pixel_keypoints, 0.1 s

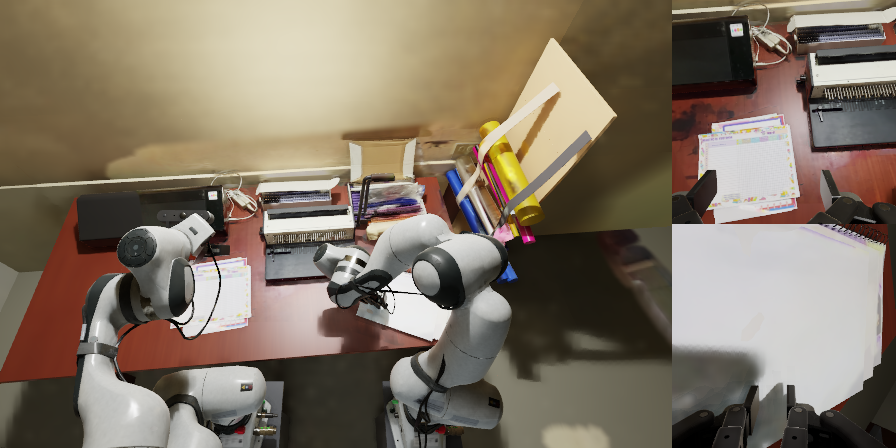R 166 296 1243, 62 59 52, 71 -13 -69, 27. L -356 74 946, -2 9 100, 100 0 2, 90. Camera 1234, 1 -55 -83

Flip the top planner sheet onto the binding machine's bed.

R522600500536625496544626502
